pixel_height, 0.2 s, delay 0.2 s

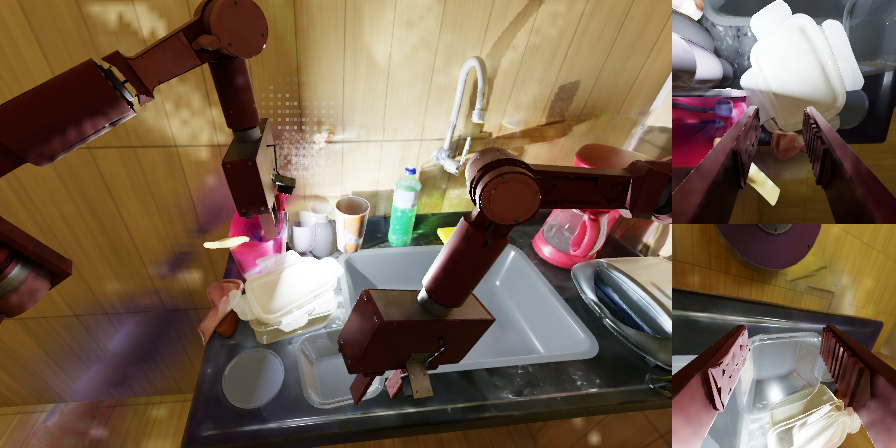R 58 427 209, -33 94 -11, -90 -34 -28, 48. L -108 335 445, 11 99 0, 8 -1 -100, 30. Base. Head 0 36. Camera 541, 1 60 80, 100 -1 0

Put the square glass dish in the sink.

R376388114500500500499 L272225206500500500498 B519497497 E500500
